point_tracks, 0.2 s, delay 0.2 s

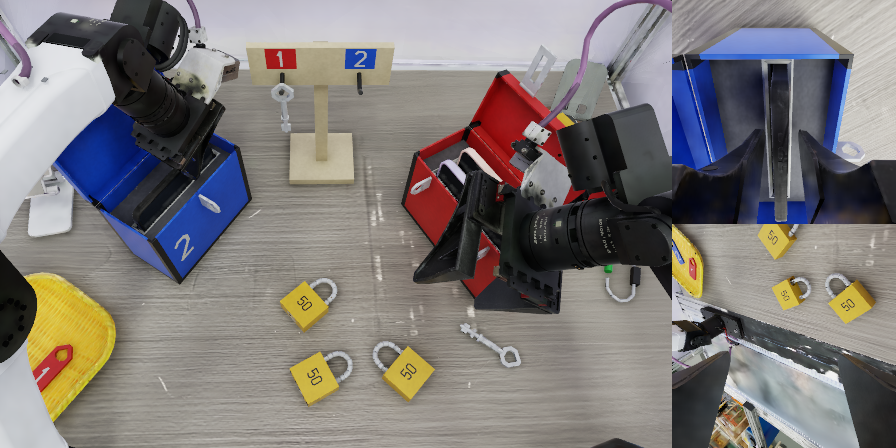R 129 63 530, -57 16 81, 79 36 49, 86. L -210 -86 700, 17 20 97, 84 48 -24, 28. Camera 720, 2 -48 -88
0: (563.8, 274.5, 0.433)
1: (422.3, 267.5, 0.504)
2: (490.1, 297.8, 0.556)
10: (139.3, 130.4, 0.584)
11: (199.4, 170.6, 0.694)
12: (173.2, 155.3, 0.706)

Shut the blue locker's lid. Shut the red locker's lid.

0: (585.2, 276.1, 0.434)
1: (454.4, 274.4, 0.514)
2: (494.8, 290.2, 0.547)
10: (135.8, 123.9, 0.573)
11: (197.3, 165.8, 0.683)
12: (170.8, 150.3, 0.695)
